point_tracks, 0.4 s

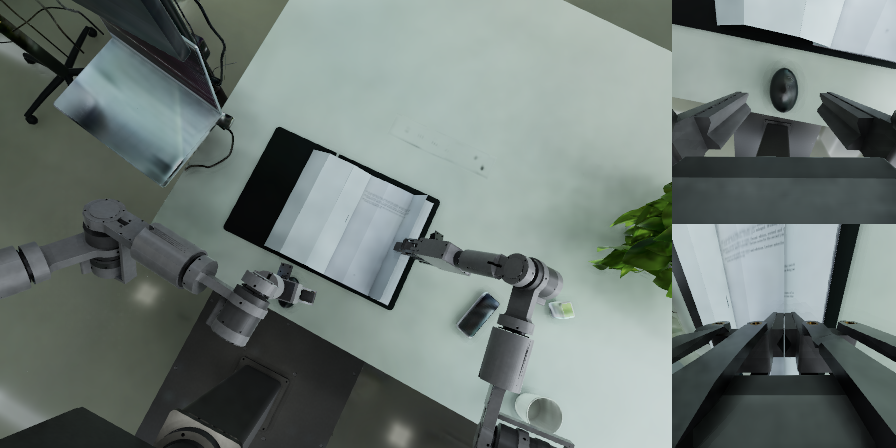R 166 62 1038, -45 -6 89, 78 45 43, 1. L -119 157 981, 0 18 98, 96 28 -5, 73. Camera 1084, 0 -18 -98
0: (433.4, 254.4, 0.931)
1: (398.9, 246.7, 1.033)
2: (404.8, 250.2, 1.042)
10: (279.3, 288.1, 0.863)
11: (304.8, 295.2, 0.979)
12: (267.5, 284.0, 0.983)

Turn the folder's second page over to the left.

0: (431.5, 248.1, 0.881)
1: (396.9, 241.7, 0.986)
2: (403.0, 245.3, 0.994)
10: (279.3, 288.1, 0.863)
11: (304.9, 295.3, 0.979)
12: (267.3, 284.0, 0.983)
